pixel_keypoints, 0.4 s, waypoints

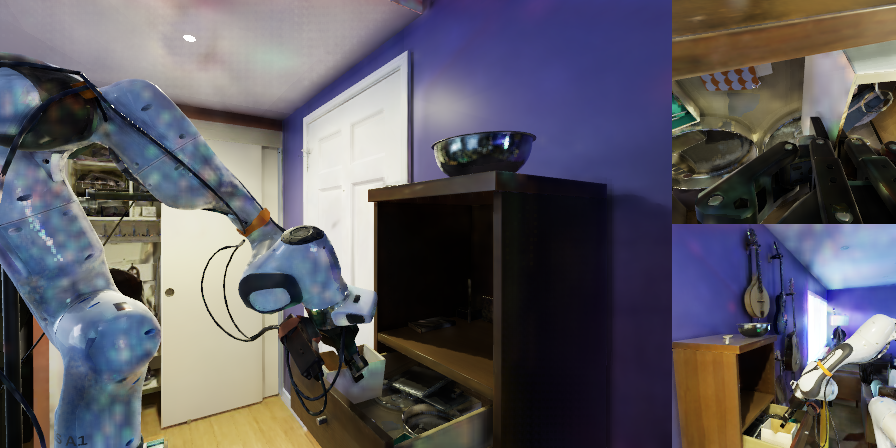R 43 312 683, 29 86 42, -46 -26 85, 7. Camera 513, 1 -100 0

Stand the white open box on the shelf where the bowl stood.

R516578509536651507527638514
